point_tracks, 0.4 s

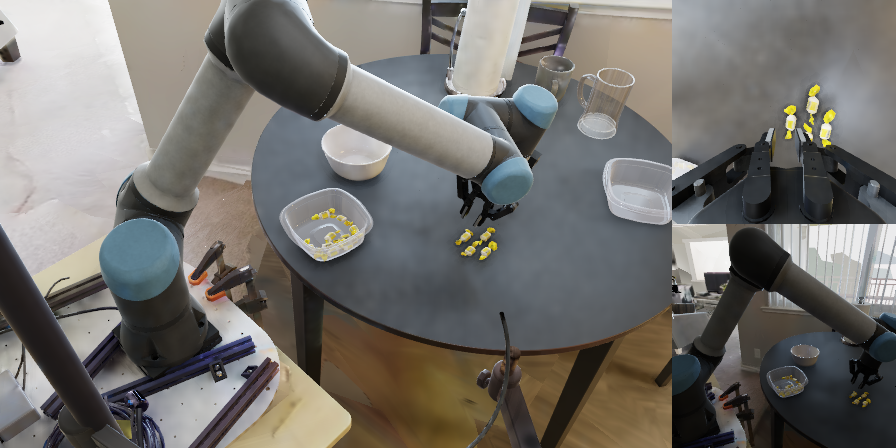R 281 -20 1204, -19 64 75, 76 57 -29, 24. Camera 916, 0 -70 -71
0: (496.6, 173.2, 1.115)
1: (464.4, 208.2, 1.211)
2: (482.3, 220.4, 1.198)

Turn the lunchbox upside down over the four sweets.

0: (461.1, 185.3, 1.099)
1: (405.4, 203.8, 1.168)
2: (420.3, 218.9, 1.183)
